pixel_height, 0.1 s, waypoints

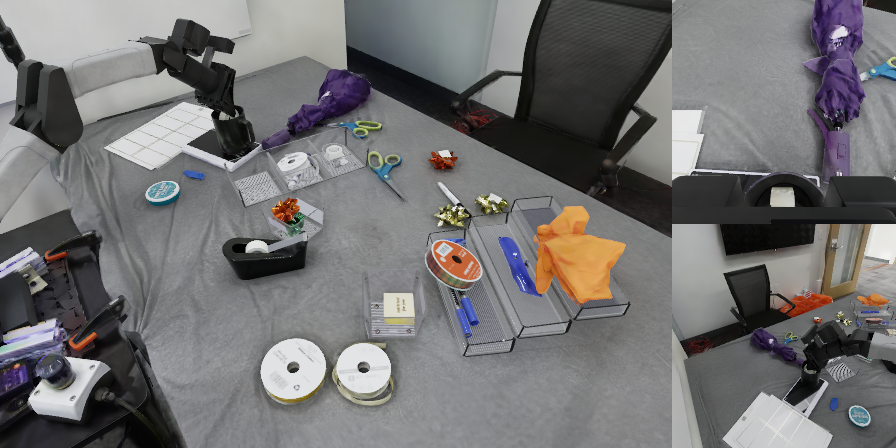R -303 506 1000, 37 69 61, 85 0 -52, 17. Camera 624, -4 67 74, 100 6 0

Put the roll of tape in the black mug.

R229116107499499500513
